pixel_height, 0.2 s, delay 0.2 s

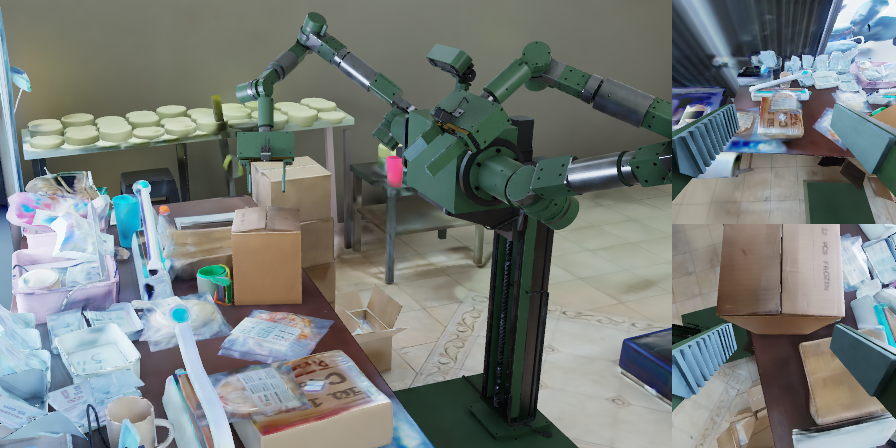R -188 617 1981, 2 87 -50, -100 -1 -7, 86. L 155 363 1332, -74 62 -27, -36 -2 93, 86. Camera 868, 0 34 94, 100 0 0

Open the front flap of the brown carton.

R266190244500501499494 L422160505
